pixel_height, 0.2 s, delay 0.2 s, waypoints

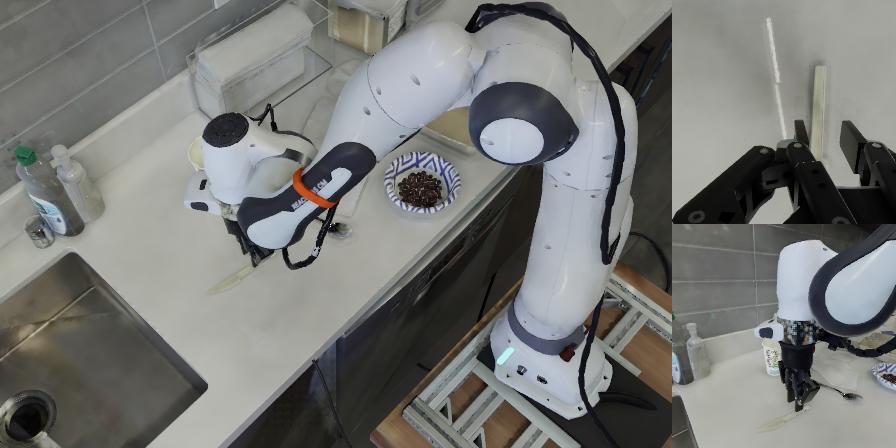R -156 1136 672, 1 100 -1, 60 -2 -80, 32. Camera 1177, 0 84 55, 100 0 0

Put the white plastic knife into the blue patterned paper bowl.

R252253041501499501501
